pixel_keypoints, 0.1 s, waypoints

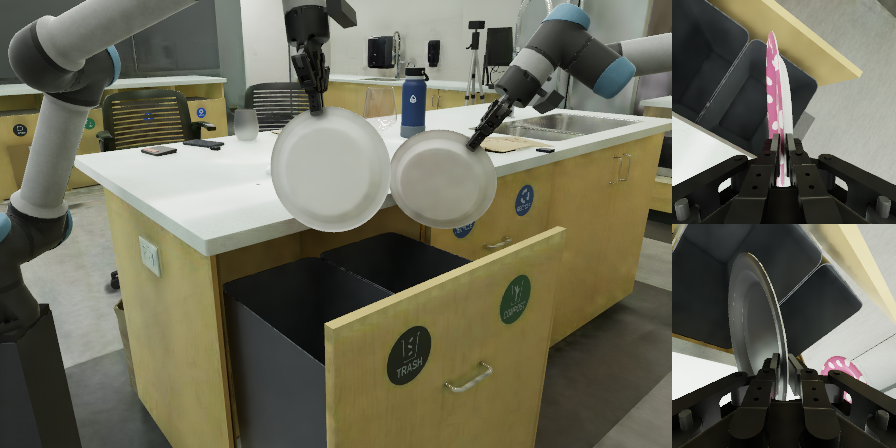R 274 -162 1011, -60 79 13, -10 8 -99, 8. L -34 -208 889, 12 99 7, -31 10 -94, 5. Camera 325, -1 -94 -33

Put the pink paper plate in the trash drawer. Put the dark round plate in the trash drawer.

R671372526633443525634445533 L484285482490389475494391470
